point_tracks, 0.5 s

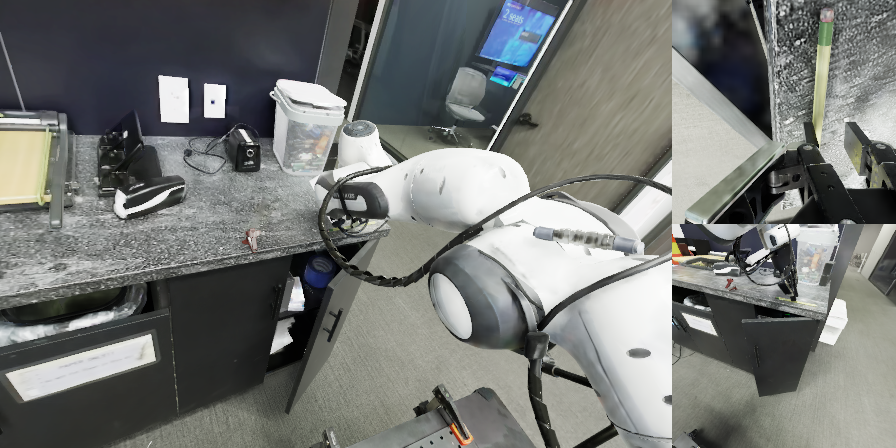R 47 -10 965, 0 55 84, -42 -76 50, 28. Camera 566, 24 -78 -58
0: (353.9, 195.2, 0.864)
1: (355.5, 226.7, 0.953)
2: (348.3, 214.5, 0.977)

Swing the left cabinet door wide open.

0: (361.8, 201.5, 0.798)
1: (361.0, 240.2, 0.874)
2: (343.5, 226.2, 0.898)
